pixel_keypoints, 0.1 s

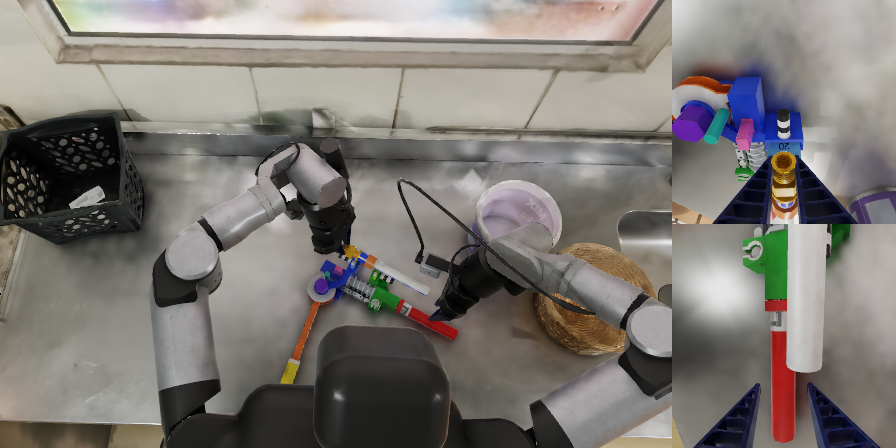R 217 190 1137, -44 49 75, 42 -63 66, 42. L 18 53 1159, 18 50 85, 48 -80 36, 20. Camera 1181, 1 -40 -92

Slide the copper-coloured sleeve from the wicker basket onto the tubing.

R632596500594642502602615498 L498498507510533503507543509
